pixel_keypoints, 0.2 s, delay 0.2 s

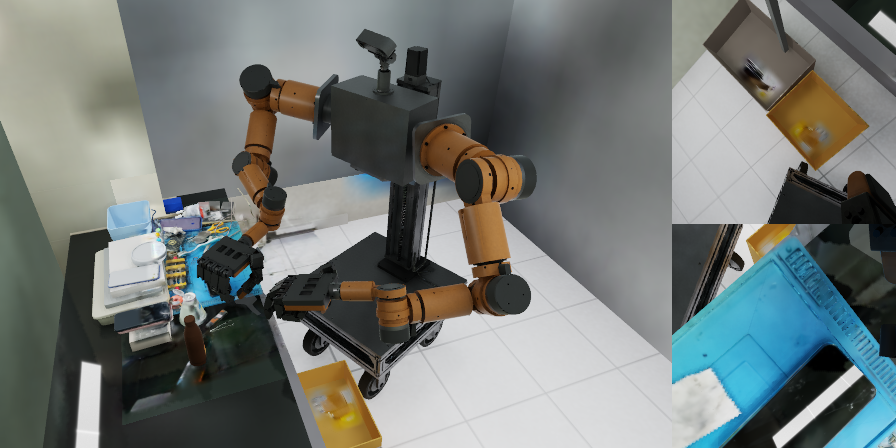R -328 238 1574, 6 91 40, 90 -23 38, 8, tips -97 -82 140, -84 -97 140, -52 -100 132, -37 -90 43, -19 -109 35. L -87 260 1463, 15 74 66, -92 35 -19, 117, tips -95 58 161, -152 179 139, -129 202 135, -37 90 43, -18 109 36. Base. Head -15 42. Camera 1119, 0 -83 -56

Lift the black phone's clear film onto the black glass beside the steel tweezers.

R391566501395617502400614500t500500500i500500500m500501500r500500500l500500500 L463592500450644501491620499t500500500i500500499m500500500r500500500l500500500 B500500500 E500499
